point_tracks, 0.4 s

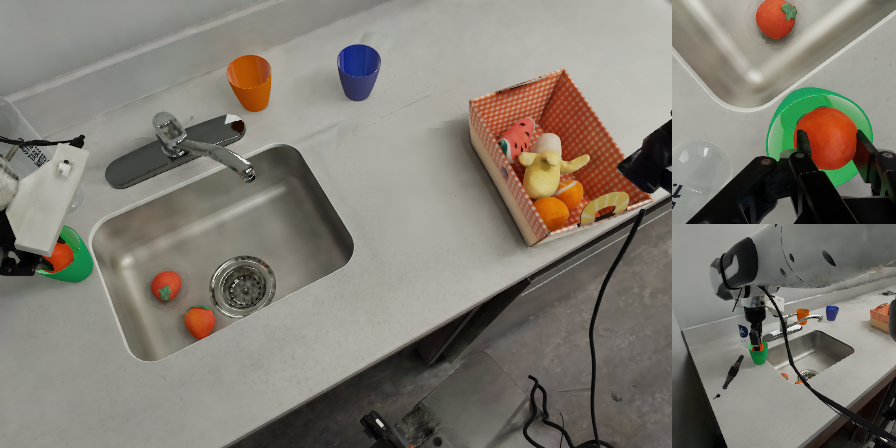R -408 41 742, -1 46 89, -14 88 -46, 36. Camera 769, 0 -44 -90
0: (3.5, 212.1, 0.636)
1: (57.6, 235.1, 0.755)
2: (42.3, 270.6, 0.729)

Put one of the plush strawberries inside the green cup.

0: (8.2, 209.1, 0.645)
1: (57.6, 242.2, 0.757)
2: (52.7, 254.8, 0.748)
